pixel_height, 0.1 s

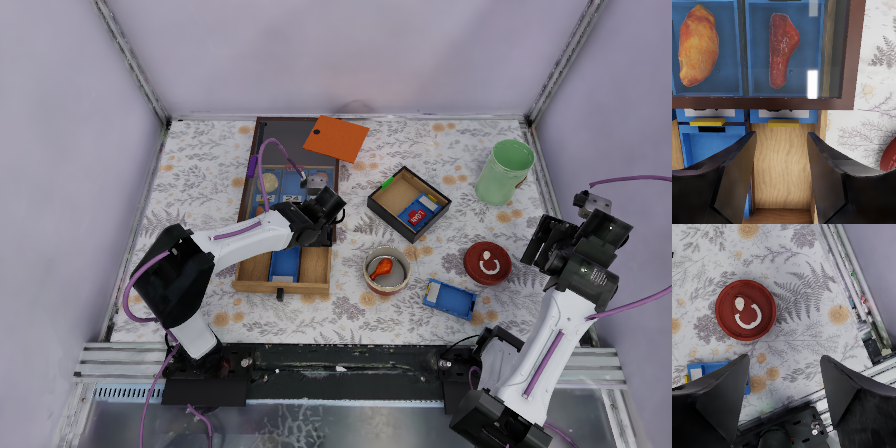R 412 750 343, 30 72 63, 90 0 -43, 64. L -73 886 468, 2 82 57, 100 1 -4, 45. Camera 966, -2 87 49, 100 2 0

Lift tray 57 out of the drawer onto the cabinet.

R549257216500500500501 L315238063500499501501
